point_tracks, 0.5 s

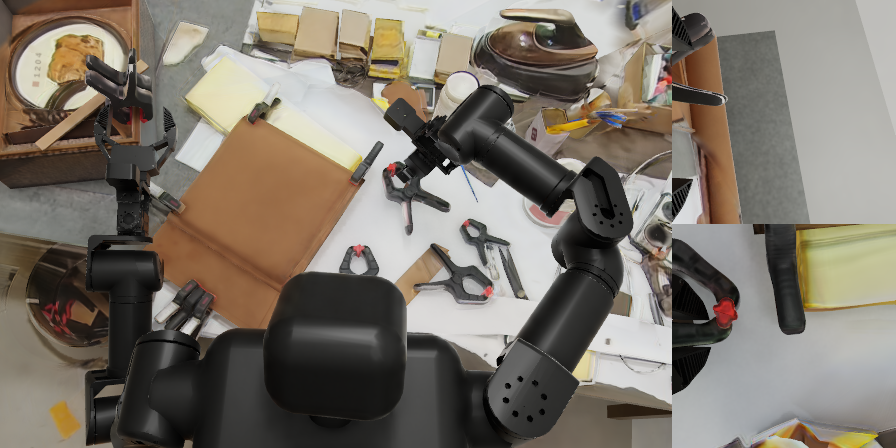R 160 -120 1246, -23 17 96, 66 -70 28, 22. L -375 -235 1042, 0 -99 14, 98 2 18, 94. Camera 1167, 1 -36 -93
0: (426.9, 155.8, 1.131)
1: (400.8, 177.4, 1.240)
2: (412.2, 165.0, 1.252)
10: (135.5, 162.1, 1.025)
11: (169.6, 102.4, 1.052)
12: (106.7, 98.6, 1.032)

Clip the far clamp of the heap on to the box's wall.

0: (435.7, 140.9, 1.057)
1: (403.0, 160.2, 1.164)
2: (408.9, 154.5, 1.171)
10: (156.5, 172.7, 1.027)
11: (202.1, 118.8, 1.042)
12: (139.7, 101.0, 1.001)
